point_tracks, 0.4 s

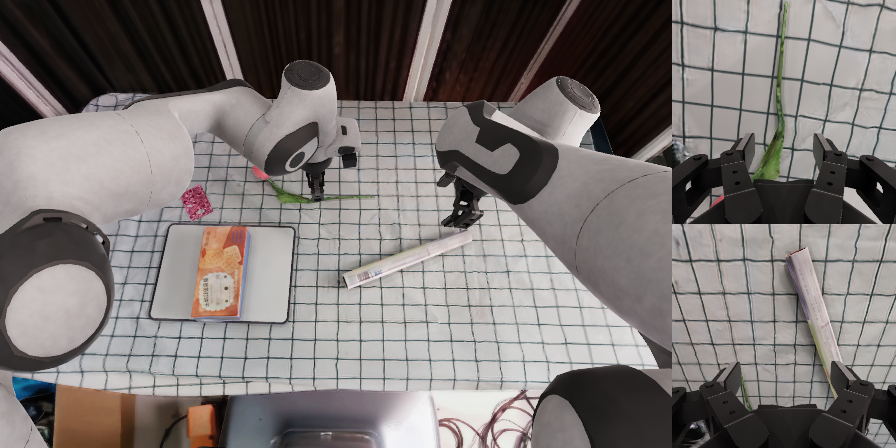R 218 -42 803, -29 38 88, 0 92 -40, 80. L -45 -87 892, -1 41 91, 12 91 -41, 52. Camera 865, 0 -41 -91
0: (481.0, 173.5, 0.698)
1: (442.2, 181.2, 0.823)
2: (447.6, 226.0, 0.784)
10: (313.6, 154.2, 0.783)
11: (317.5, 199.2, 0.878)
12: (314.4, 171.0, 0.907)

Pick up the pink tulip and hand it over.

0: (476.8, 171.0, 0.706)
1: (438.3, 179.8, 0.831)
2: (443.2, 223.7, 0.789)
10: (314.2, 154.0, 0.788)
11: (318.0, 199.2, 0.882)
12: (314.8, 171.3, 0.912)
